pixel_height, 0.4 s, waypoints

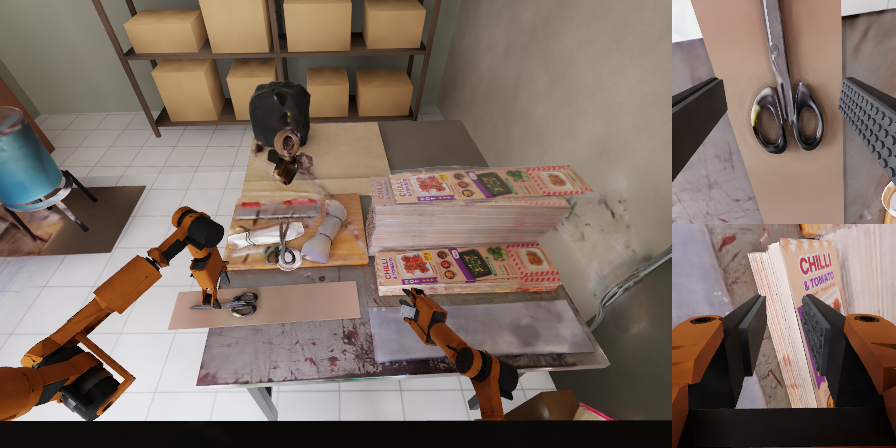R 196 797 455, -13 63 76, 22 -73 65, 24. L -326 812 472, -3 100 2, 8 -2 100, 70. Base. Camera 882, 0 74 68, 100 0 0

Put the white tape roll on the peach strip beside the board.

R387300088488503513501 L233288090504531504502 B500500500
